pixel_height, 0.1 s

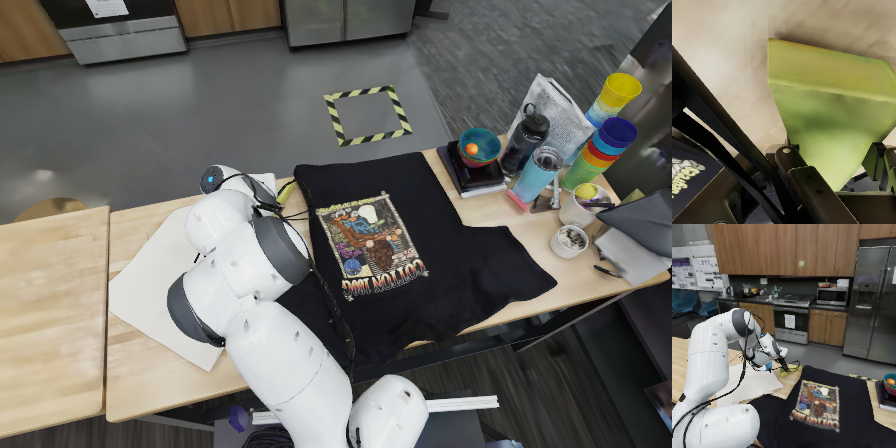R -187 1067 659, 27 89 37, -78 -2 62, 46. Camera 1092, 0 88 48, 100 0 0

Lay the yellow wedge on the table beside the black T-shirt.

R272204024500499504460
